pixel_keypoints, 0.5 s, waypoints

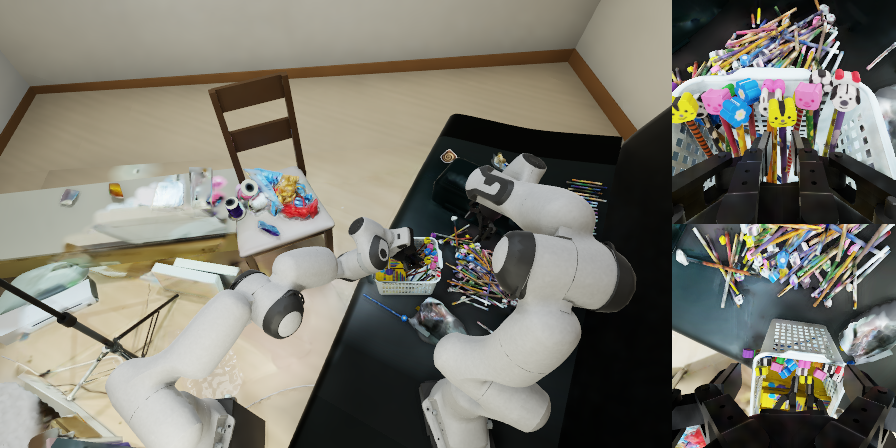R 457 16 1258, -22 56 80, 9 83 -56, 85. L 306 138 1376, 74 40 54, -6 83 -55, 18. Camera 1369, -3 -56 -83

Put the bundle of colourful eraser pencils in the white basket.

R654475500631490498640525502 L558533473578557479578547474
